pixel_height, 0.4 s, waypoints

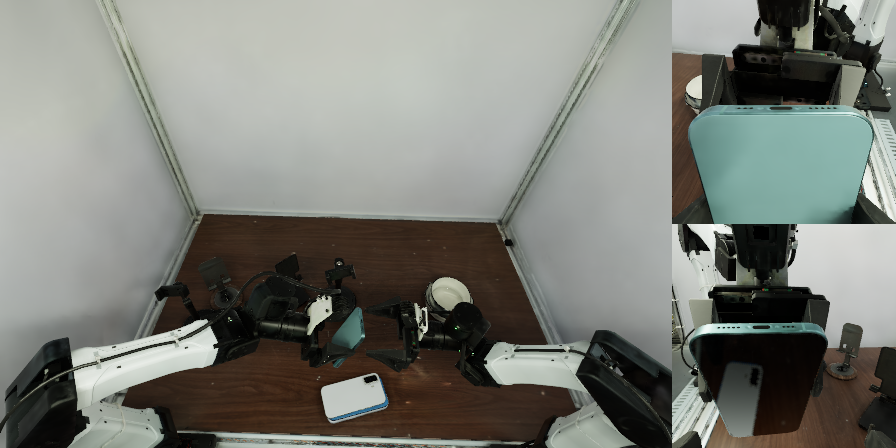R 87 652 314, -100 -3 5, 5 0 100, 89. L 34 643 302, 93 37 4, 7 -5 -100, 71. Camera 876, 1 72 69, 100 -2 0

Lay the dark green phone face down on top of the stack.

R392331231498497498499 L349351191494495549486
